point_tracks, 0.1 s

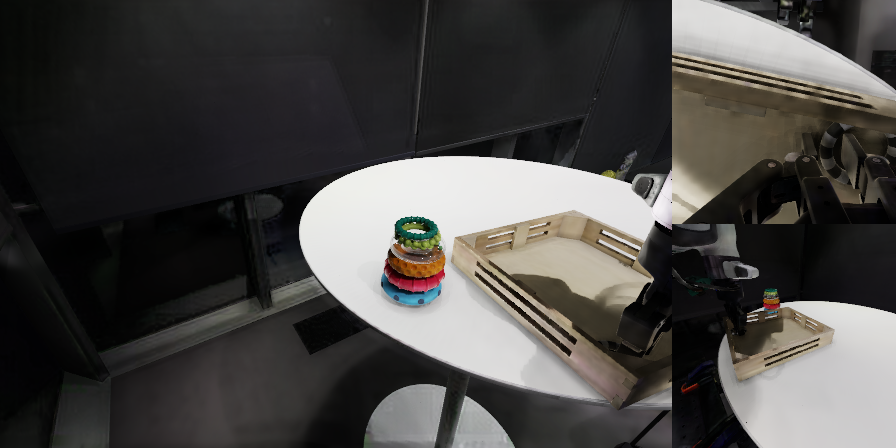R 369 152 396, 4 88 47, -87 26 -42, 25. Camera 360, -4 -88 -48
0: (683.8, 267.8, 0.339)
1: (646.0, 340.2, 0.405)
2: (628.6, 355.8, 0.386)

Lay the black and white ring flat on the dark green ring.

0: (677.9, 271.0, 0.341)
1: (640.6, 341.4, 0.409)
2: (623.3, 357.3, 0.390)
